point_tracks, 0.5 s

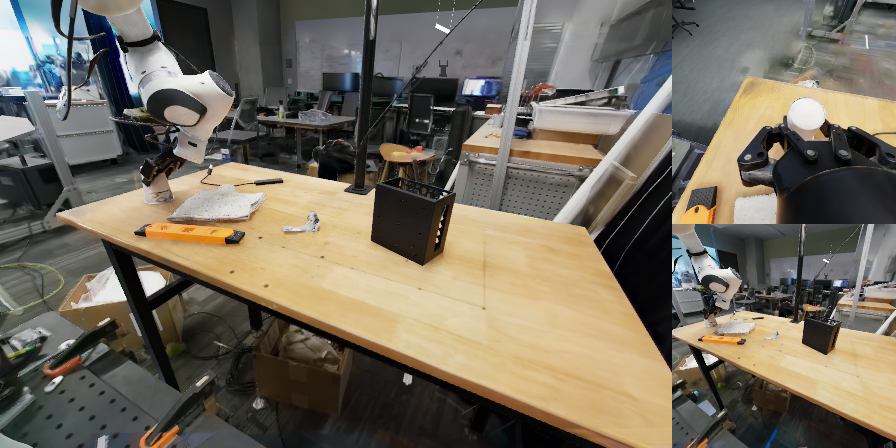R -495 -124 804, -71 55 45, 24 -42 88, 59. Camera 322, 3 -90 -44
0: (175.7, 149.9, 0.750)
1: (143.9, 183.0, 0.769)
2: (166.2, 174.8, 0.838)

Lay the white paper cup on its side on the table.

0: (176.3, 154.0, 0.755)
1: (144.8, 186.8, 0.775)
2: (166.9, 178.4, 0.844)
